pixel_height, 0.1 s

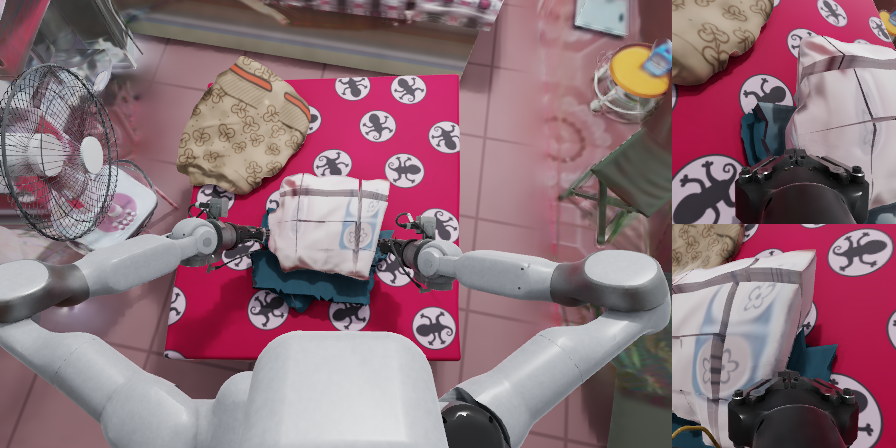R 107 1184 359, -40 83 40, 91 39 9, 0. L -184 1189 390, 46 82 33, 88 -39 -25, 0. Camera 1277, 0 94 33, 100 0 0

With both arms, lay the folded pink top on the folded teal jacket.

R374243103498503502500 L275232096496506499500
